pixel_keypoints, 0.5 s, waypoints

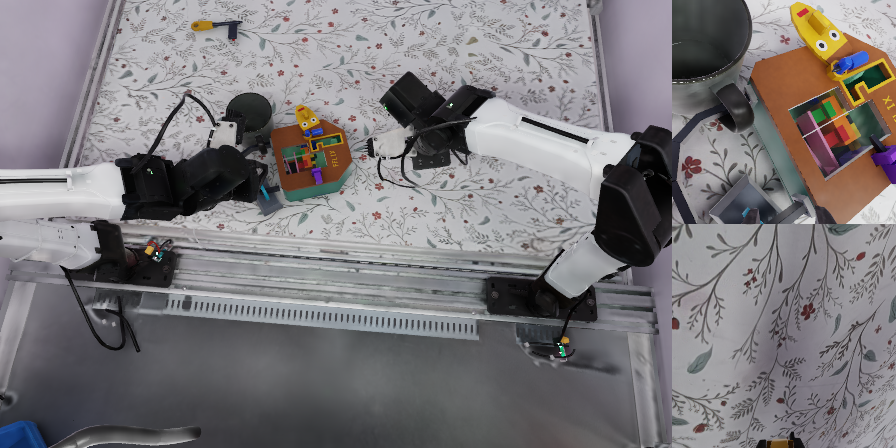R 165 -156 850, 7 -12 99, -14 -98 -11, 11. L -145 -100 813, 42 -32 85, 91 15 -39, 26. Camera 854, 1 -31 -95

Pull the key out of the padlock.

R605401532605397522604382520 L378443501433421499410417502
